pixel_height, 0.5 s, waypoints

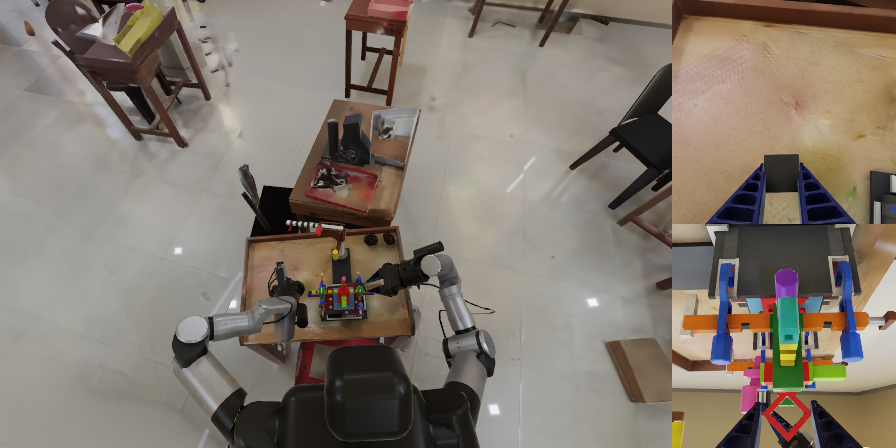R 102 1146 384, -70 71 -2, 4 1 -100, 32. L -207 1170 415, -13 70 70, 98 -2 20, 21. Camera 1338, -2 87 50, 100 2 0

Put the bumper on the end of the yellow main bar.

R369286192 L301284201502513499479
